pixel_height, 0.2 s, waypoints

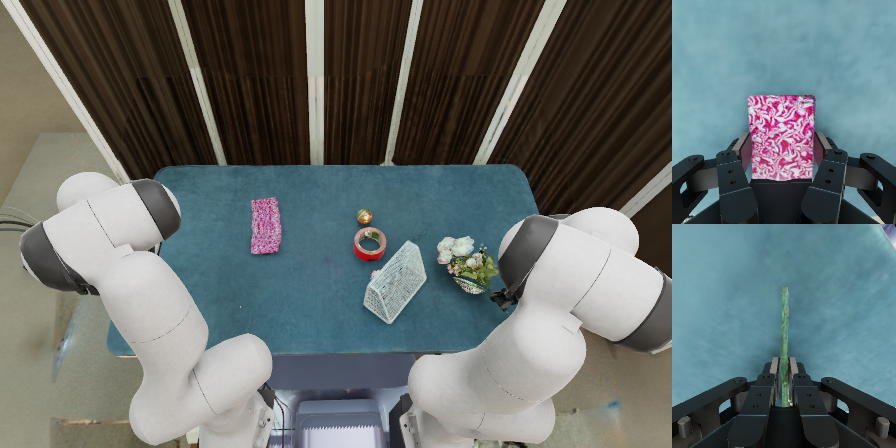R 488 1061 464, -27 92 28, -74 -1 -67, 8. L -540 1116 545, 0 100 0, 3 0 -100, 53. Camera 1131, 2 83 55, 100 -3 0

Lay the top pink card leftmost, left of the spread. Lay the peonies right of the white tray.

R497302056500501497492 L148275015500500500501
